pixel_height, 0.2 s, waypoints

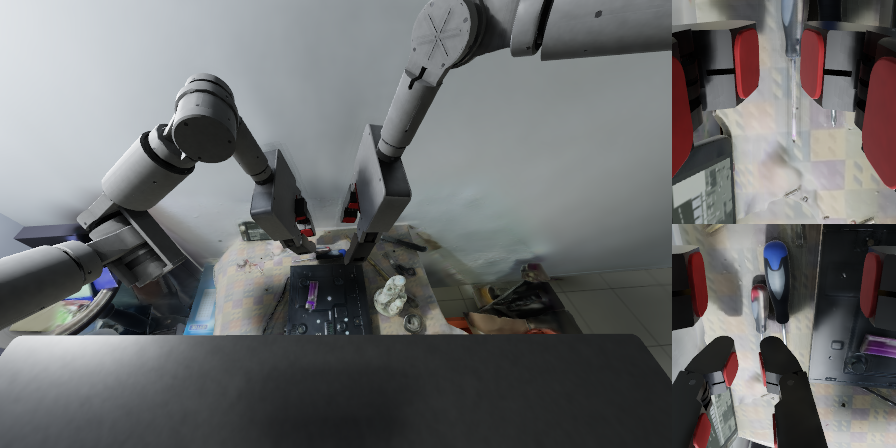R 43 509 344, -16 98 8, 7 9 -99, 106. L -76 584 382, 22 97 10, 2 10 -99, 37. Base. Head 0 52. Camera 638, 1 79 61, 100 -1 0

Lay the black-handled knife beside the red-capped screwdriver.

R350238129500500500499 L308240061500500500516 B500500500 E500500
